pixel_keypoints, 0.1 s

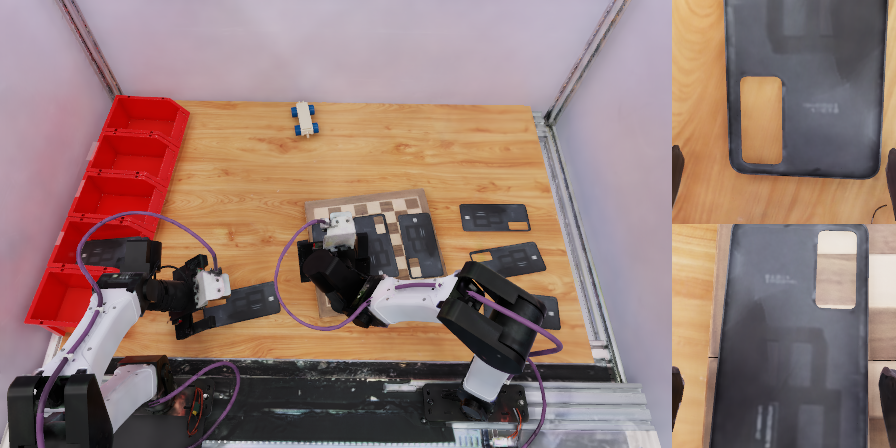R -12 66 1031, -16 -53 83, 99 -12 12, 91. L -269 166 995, 59 17 79, 23 91 -36, 91. Camera 992, 1 -49 -87

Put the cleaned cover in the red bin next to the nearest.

R502594502469544504523538501 L325620511378666506371587513
